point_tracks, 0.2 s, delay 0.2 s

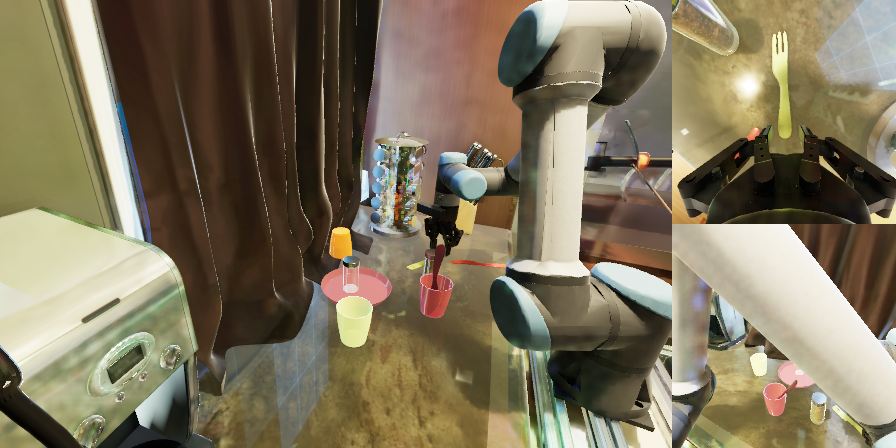R 334 79 1049, -1 92 39, -54 -33 77, 43. Camera 504, 1 -92 -39
0: (444.9, 213.6, 1.003)
1: (447.7, 252.3, 1.025)
2: (432.3, 244.8, 1.073)

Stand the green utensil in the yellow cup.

0: (444.6, 216.8, 1.005)
1: (442.4, 252.9, 1.042)
2: (436.8, 250.1, 1.060)
